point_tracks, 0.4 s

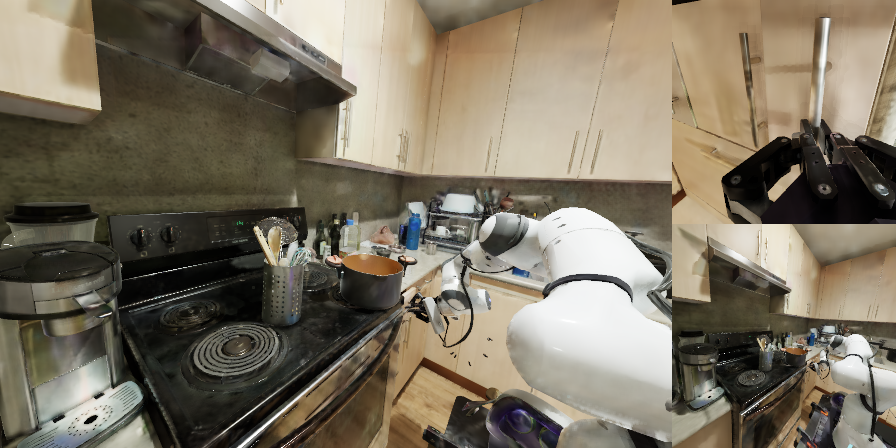R 334 391 1093, -62 35 70, -33 -93 17, 13. Camera 967, 6 -98 -17
0: (432.1, 306.2, 1.008)
1: (409.9, 312.6, 1.090)
2: (407.2, 305.4, 1.096)

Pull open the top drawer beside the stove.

0: (452.8, 313.1, 0.956)
1: (427.8, 317.8, 1.041)
2: (426.0, 313.3, 1.044)
